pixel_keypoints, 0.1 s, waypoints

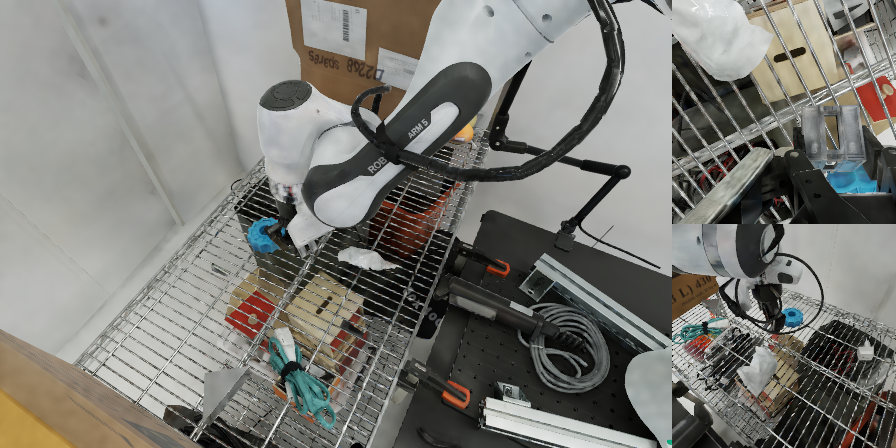R -66 37 758, 0 61 80, -82 46 -35, 41. Camera 693, 0 -61 -79

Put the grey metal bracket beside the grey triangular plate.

R451482486461535478452542497
